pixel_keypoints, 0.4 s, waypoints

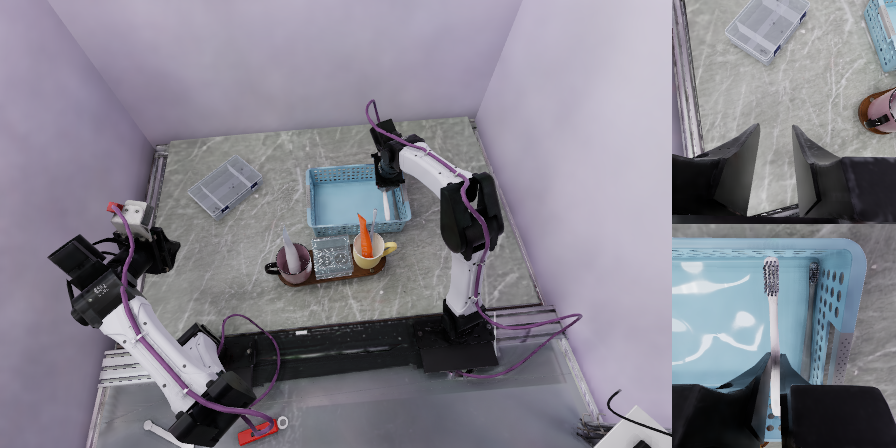R 144 -111 1024, -1 8 100, 100 -7 2, 9. L -370 42 755, 14 -54 83, 99 11 -9, 34. Camera 940, -2 -47 -88

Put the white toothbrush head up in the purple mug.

R551423399536417406544416407 L299583500346531500320526500
